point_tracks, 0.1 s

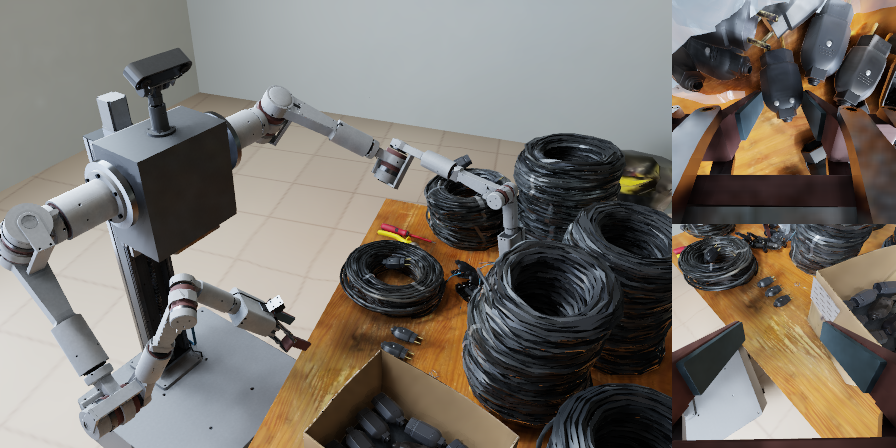R -79 239 1243, 63 41 66, 44 51 -74, 77. L 529 193 1689, 17 90 40, -71 39 -58, 44. Base. Camera 1133, 0 -83 -56
0: (260.4, 317.0, 1.164)
1: (291.5, 319.5, 1.279)
2: (309.0, 348.6, 1.207)
10: (512.4, 253.5, 1.641)
11: (508.4, 294.1, 1.671)
12: (519.9, 284.2, 1.708)
base: (0.000, 0.000, 0.000)

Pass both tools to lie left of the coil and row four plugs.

0: (260.5, 317.0, 1.164)
1: (291.4, 319.4, 1.279)
2: (309.0, 348.7, 1.207)
10: (511.5, 253.2, 1.639)
11: (508.4, 293.2, 1.670)
12: (517.6, 285.5, 1.701)
